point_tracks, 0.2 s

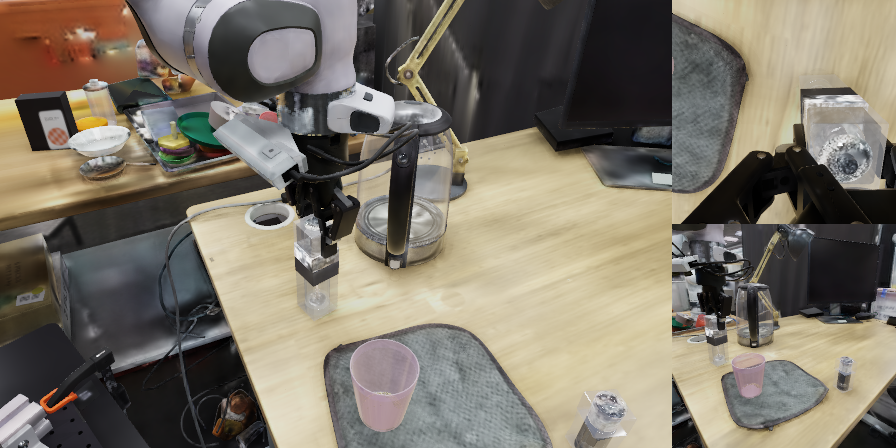R -23 21 642, 0 82 57, -59 -46 66, 45. Camera 511, 0 -82 -57
0: (316.8, 159.3, 0.573)
1: (333.0, 252.2, 0.620)
2: (305.5, 228.6, 0.663)

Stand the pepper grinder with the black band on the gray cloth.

0: (313.6, 159.8, 0.572)
1: (321.1, 245.0, 0.633)
2: (310.4, 235.8, 0.649)
